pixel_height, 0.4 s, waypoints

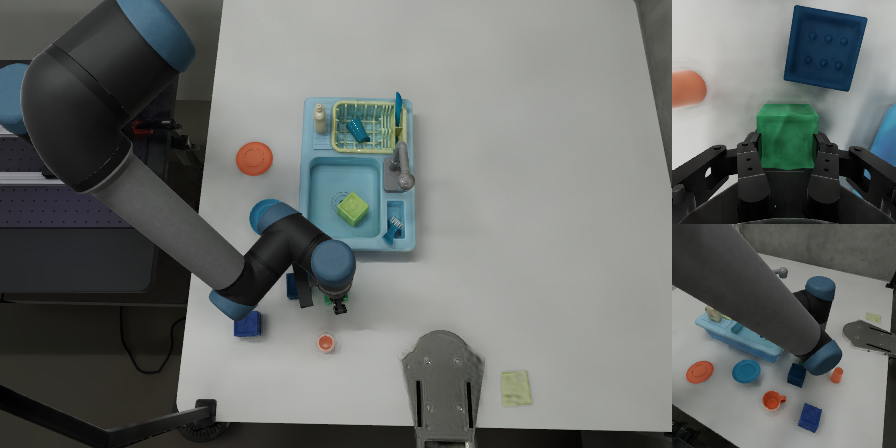R -5 1046 159, 0 100 -1, -22 1 98, 43. Camera 1095, 0 96 29, 100 0 0

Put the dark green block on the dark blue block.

R334287076501500500460
